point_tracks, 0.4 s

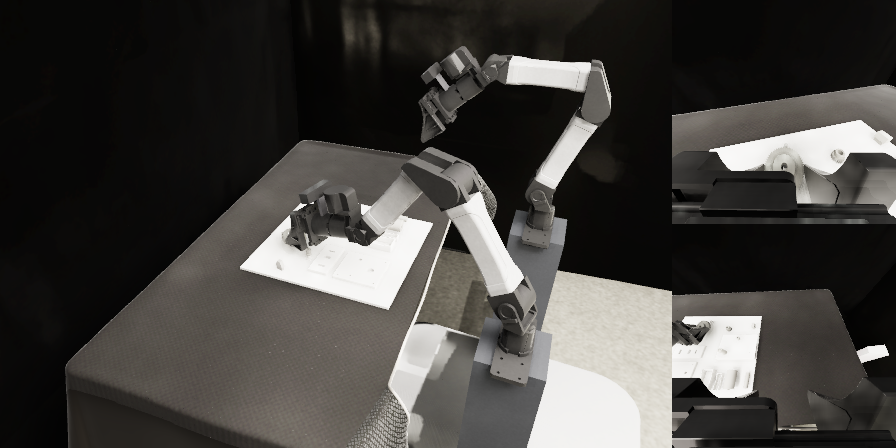R 256 -248 1517, -68 43 60, 39 -48 78, 74. L -100 33 1413, -76 -7 64, 61 -43 67, 58. Camera 819, 0 -85 -53
0: (464.6, 110.0, 1.444)
1: (424.4, 140.2, 1.480)
2: (433.4, 128.1, 1.553)
10: (332.6, 241.1, 1.336)
11: (307.0, 230.1, 1.439)
12: (287.0, 243.6, 1.387)

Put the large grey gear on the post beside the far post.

0: (464.6, 110.1, 1.444)
1: (424.4, 140.3, 1.480)
2: (433.4, 128.2, 1.554)
10: (328.0, 232.5, 1.337)
11: (305.1, 232.9, 1.445)
12: (287.8, 244.3, 1.399)
